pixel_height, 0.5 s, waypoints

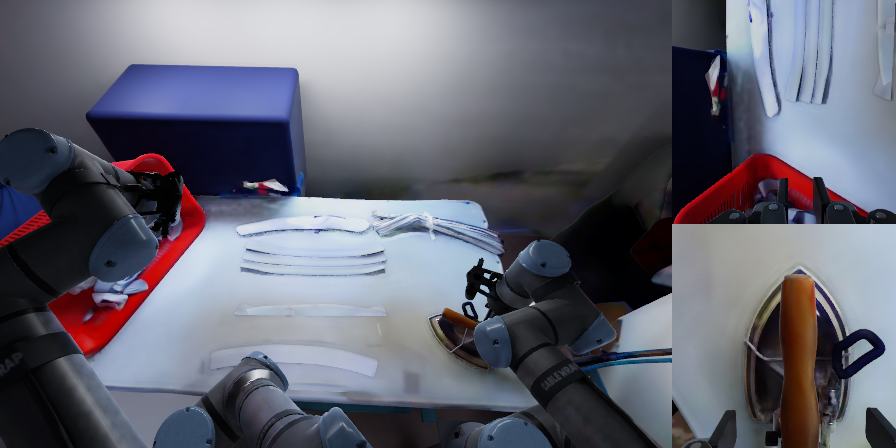R 394 810 323, 0 100 0, 49 0 87, 88. L -339 515 430, 1 88 47, -2 47 -88, 20. Camera 953, 1 78 62, 100 -1 0

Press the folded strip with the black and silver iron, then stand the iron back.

R480329096500500500475 L170216437500500500499
